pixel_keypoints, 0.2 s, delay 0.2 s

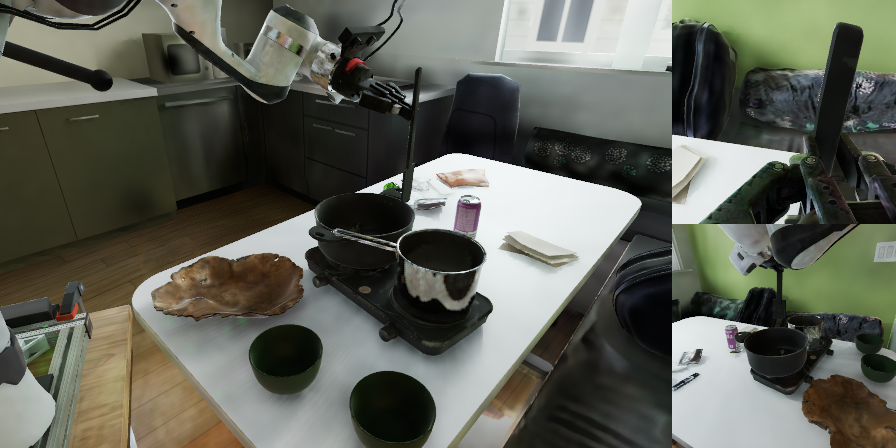R 146 -222 806, 79 55 -26, -53 41 -74, 21. Camera 567, 0 -89 -45

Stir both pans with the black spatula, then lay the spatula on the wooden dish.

R564339366622392342617396360
